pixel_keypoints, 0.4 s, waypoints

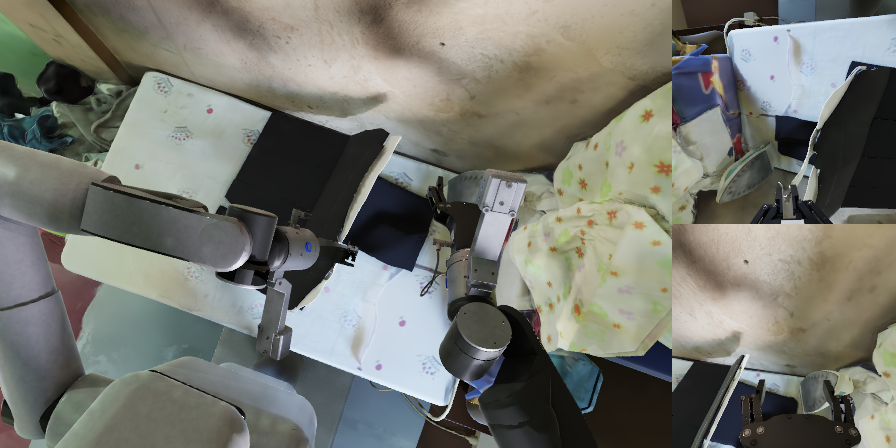R 195 -50 677, 16 -70 70, 98 20 -2, 70. L 18 44 747, 47 6 88, -85 -25 47, 10. Camera 1052, 0 -18 -98

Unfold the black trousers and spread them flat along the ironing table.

L448526505490529493500533496
